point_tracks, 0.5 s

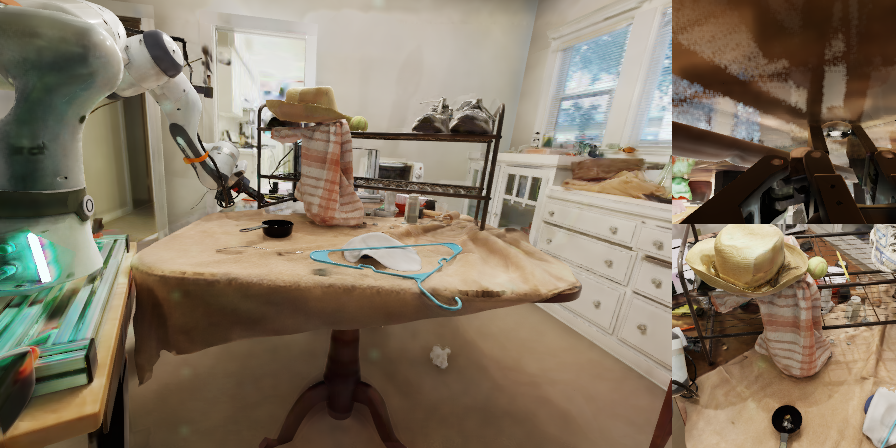R -304 -90 1315, 60 52 61, -59 -23 77, 17. Camera 256, 6 -97 -24
0: (243.2, 186.3, 1.242)
1: (266.8, 203.8, 1.301)
2: (263.3, 202.2, 1.329)

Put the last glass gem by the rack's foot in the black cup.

0: (242.3, 185.6, 1.239)
1: (265.0, 203.0, 1.305)
2: (263.1, 202.2, 1.320)
